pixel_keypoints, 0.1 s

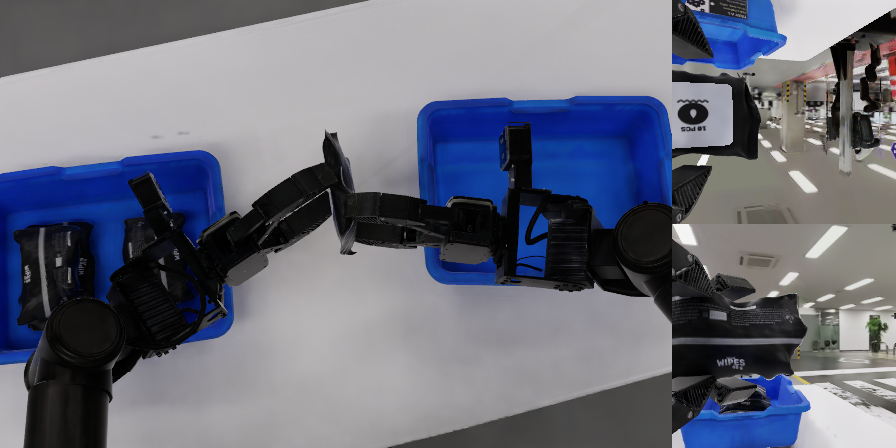R 8 -8 902, -99 -12 3, 0 28 96, 66. L 2 -45 915, 82 -55 14, -2 -27 -96, 91. Camera 1060, 0 -28 -96

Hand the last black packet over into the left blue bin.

R617509500508473504507505497 L414524502505407500505458504
